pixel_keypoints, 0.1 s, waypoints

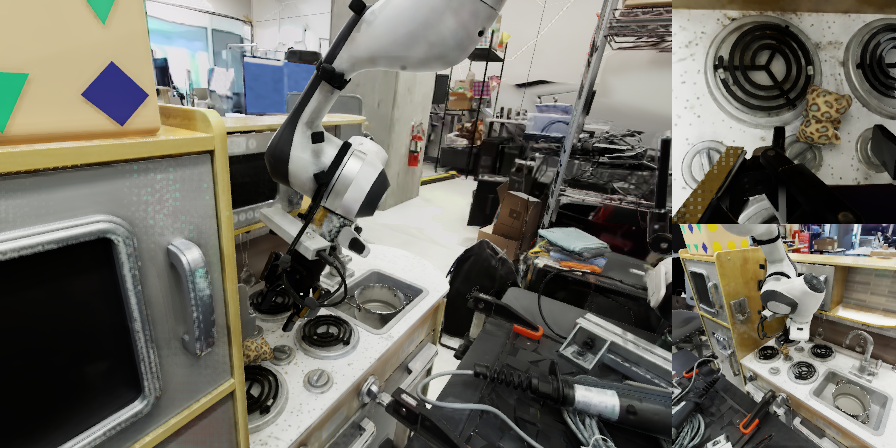R -109 166 610, -49 87 7, -70 -44 56, 67. Camera 543, 5 -93 -36

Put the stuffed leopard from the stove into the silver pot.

R466556508446662510422620509
